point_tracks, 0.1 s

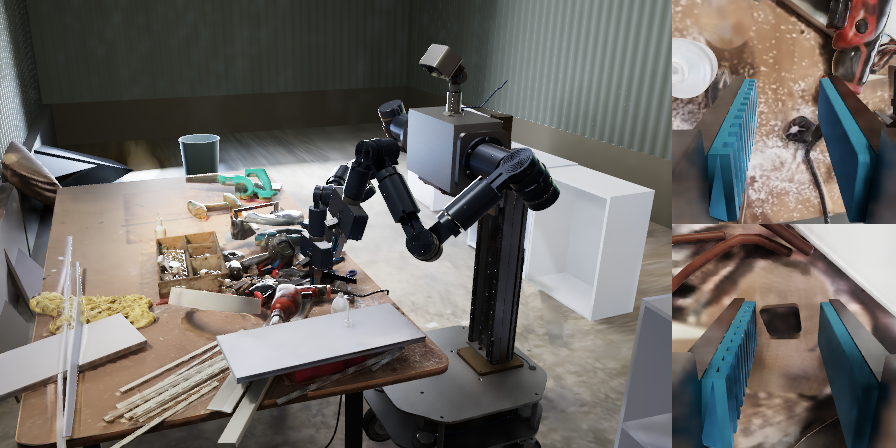R -68 198 1992, -5 94 33, -44 -31 84, 23. L 0 75 1743, -25 86 45, -34 -51 79, 23. Camera 881, 0 -94 -34
0: (316.2, 251.0, 1.953)
1: (317.6, 288.4, 1.974)
2: (312.1, 283.1, 2.010)
10: (347.2, 213.7, 1.689)
11: (333.5, 246.5, 1.760)
12: (338.6, 254.8, 1.726)

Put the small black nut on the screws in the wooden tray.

0: (316.9, 251.4, 1.950)
1: (317.0, 287.7, 1.979)
2: (313.8, 284.5, 2.000)
10: (347.1, 213.6, 1.691)
11: (333.4, 246.5, 1.762)
12: (338.5, 254.6, 1.729)
